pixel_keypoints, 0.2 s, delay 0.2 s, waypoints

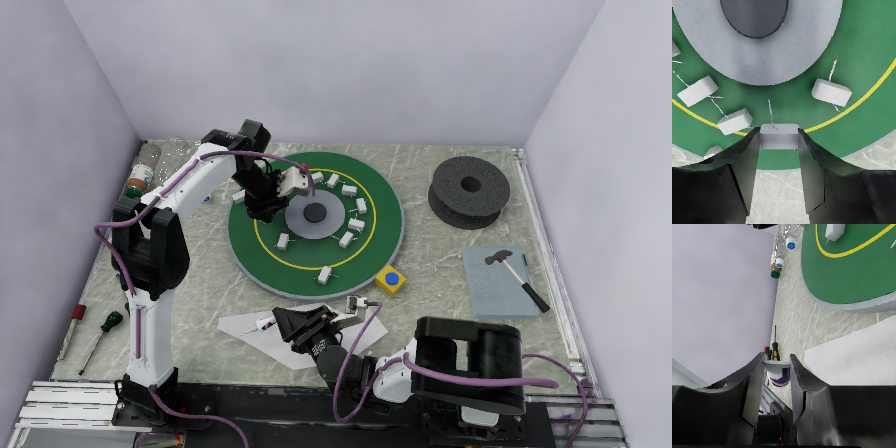R -104 178 781, -50 -67 55, 36 42 84, 26. L -160 -29 944, 39 45 80, 9 85 -52, 38. Camera 867, 0 -54 -84

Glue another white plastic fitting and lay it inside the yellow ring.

R477709500444628504453635497 L408457531437501533437492512
